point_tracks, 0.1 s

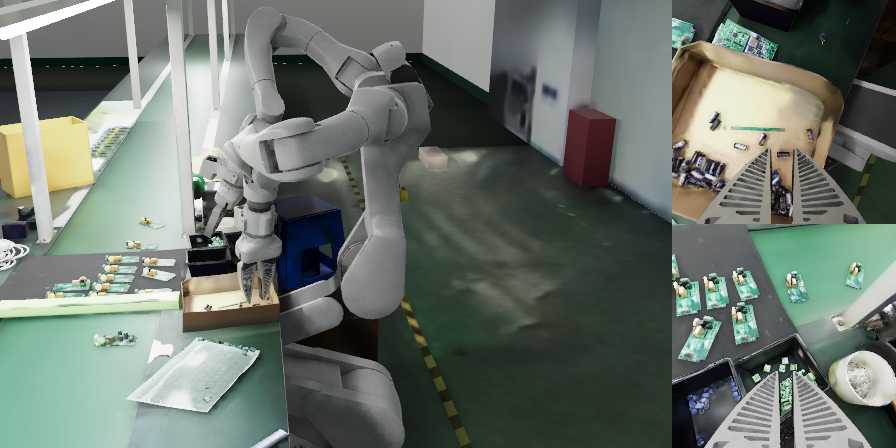R -343 18 2048, -44 75 49, 25 -43 87, 15. L -192 169 1773, -9 87 48, 85 -18 49, 28. Base. Camera 802, 0 -94 -34
0: (226.5, 197.0, 1.989)
1: (208.0, 233.5, 2.033)
2: (213.1, 228.0, 2.063)
10: (257.1, 252.1, 1.715)
11: (264.2, 292.9, 1.785)
12: (245.9, 297.5, 1.762)
base: (0.000, 0.000, 0.000)

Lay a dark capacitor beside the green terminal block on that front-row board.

0: (232.5, 196.7, 2.006)
1: (210.4, 232.5, 2.041)
2: (214.8, 227.3, 2.073)
10: (257.3, 252.0, 1.715)
11: (264.3, 292.9, 1.785)
12: (245.8, 297.5, 1.762)
